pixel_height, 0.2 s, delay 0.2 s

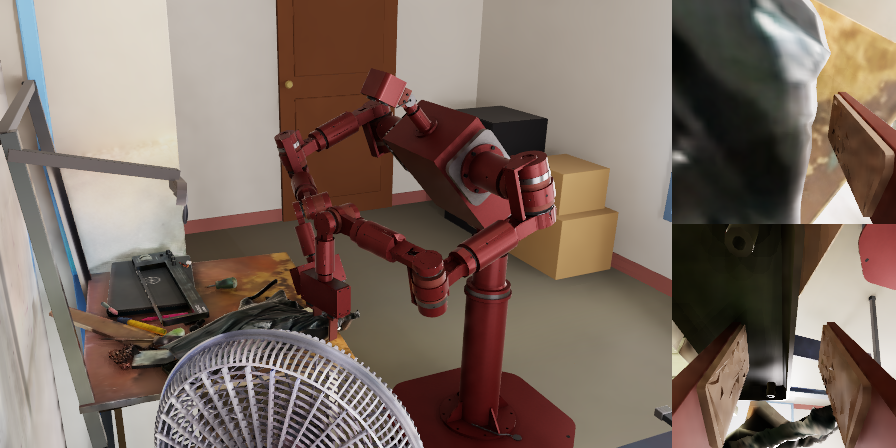R -16 855 1655, 30 88 -37, 77 0 64, 32. L -27 830 1505, 0 100 0, 64 0 -77, 50. Base. Head 0 63. Camera 876, 0 34 94, 100 0 0

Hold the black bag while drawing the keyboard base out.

R330311021500500500492 L325331044500500500493 B500500500
